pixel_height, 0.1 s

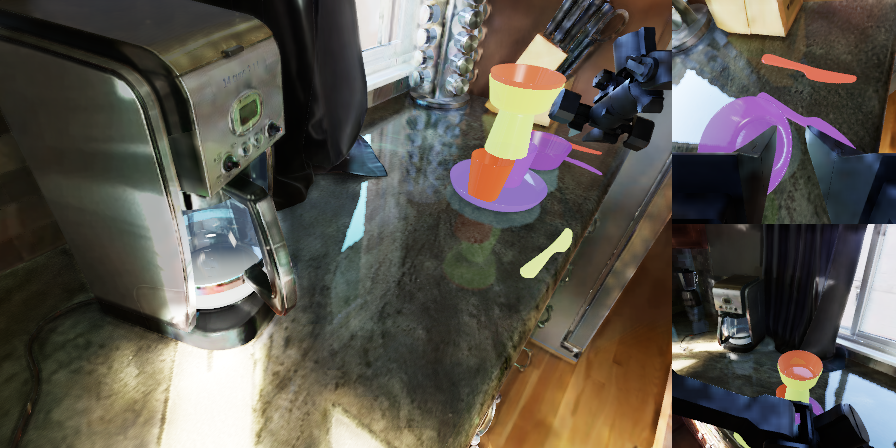R 525 352 794, 3 74 67, 92 24 -31, 26. Camera 427, 1 60 80, 100 -2 0

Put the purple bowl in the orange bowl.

R574142058500500500499
